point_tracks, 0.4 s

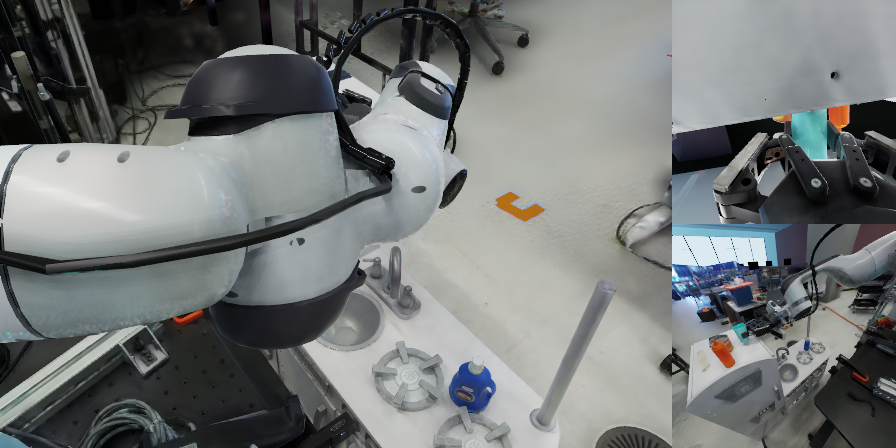R -45 -233 989, -63 -53 56, -77 33 -55, 44. Camera 924, 0 -74 -67
0: (354.4, 123.5, 0.922)
1: (324.7, 91.4, 1.007)
2: (296.8, 98.4, 0.971)

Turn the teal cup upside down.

0: (354.7, 99.2, 0.887)
1: (313.4, 75.4, 0.965)
2: (305.9, 68.5, 0.945)
